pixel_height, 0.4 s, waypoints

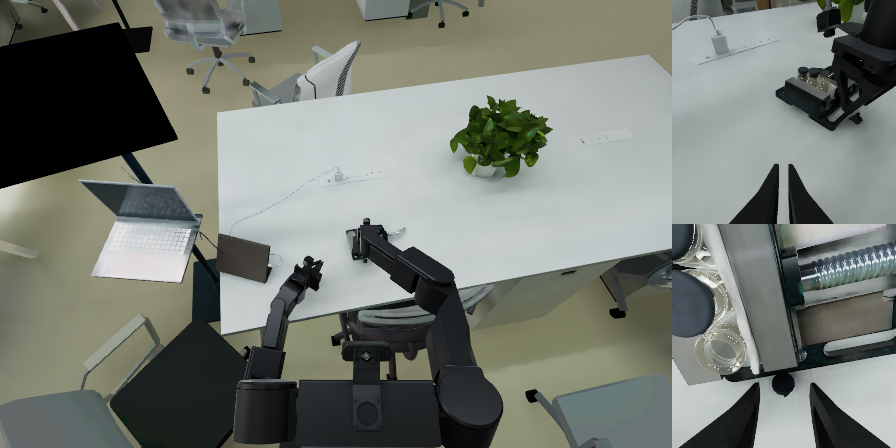R 95 1222 653, 0 100 4, 100 0 -2, 36. L -73 1179 598, 53 30 79, 83 0 -55, 6. Camera 1257, -1 84 55, 100 1 0

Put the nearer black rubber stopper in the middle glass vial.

R365258021499500500492 L320264078500500500501
